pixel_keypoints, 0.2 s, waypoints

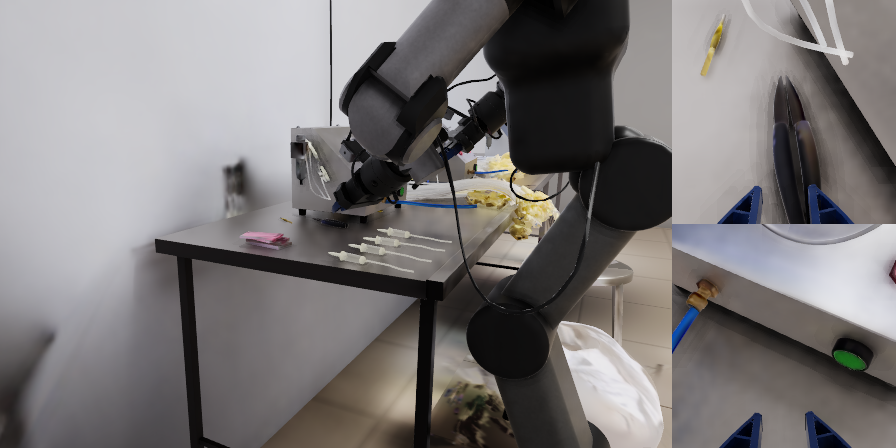R 246 -145 1290, -74 65 15, 1 -22 98, 20. L 11 -33 1149, -49 39 78, 78 -20 60, 21. Camera 265, 0 -98 -22

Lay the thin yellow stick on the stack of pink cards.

R630370500596418497593415503 L517445496497475498485479503
